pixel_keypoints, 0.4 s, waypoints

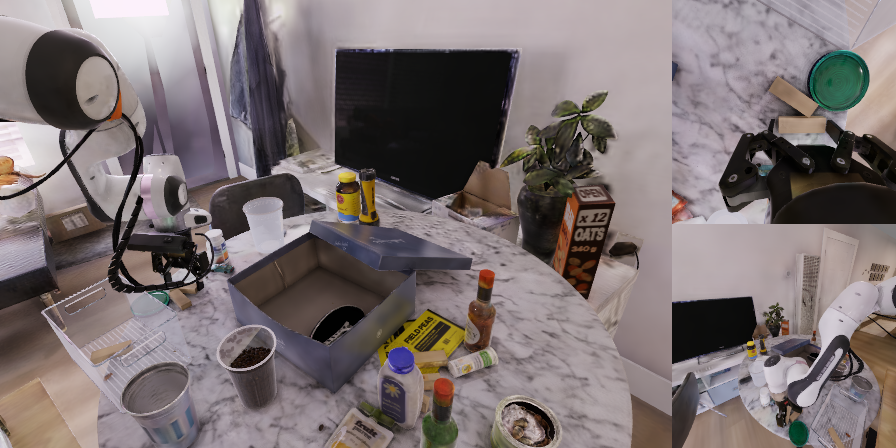R -393 168 956, 3 95 32, -98 -4 21, 88. Camera 578, -7 -88 -47

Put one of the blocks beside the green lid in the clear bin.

R343532500369598499332594500
